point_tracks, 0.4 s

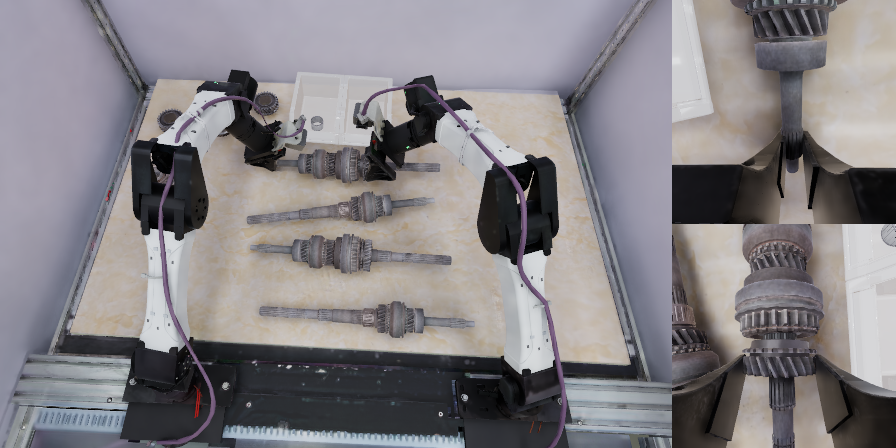R 78 -138 953, -76 21 62, 15 -87 48, 67. L -149 -147 998, 53 36 77, -9 92 -38, 17. Camera 840, 0 -46 -89
0: (415.6, 147.0, 0.879)
1: (367.8, 179.3, 0.933)
2: (372.1, 149.1, 0.974)
10: (239.0, 136.8, 0.905)
11: (273.2, 169.6, 0.991)
12: (275.4, 156.2, 1.005)

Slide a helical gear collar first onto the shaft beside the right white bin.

0: (410.7, 147.5, 0.887)
1: (363.2, 176.3, 0.941)
2: (366.0, 151.9, 0.974)
10: (239.0, 136.4, 0.903)
11: (274.3, 166.0, 0.991)
12: (275.5, 158.7, 0.998)
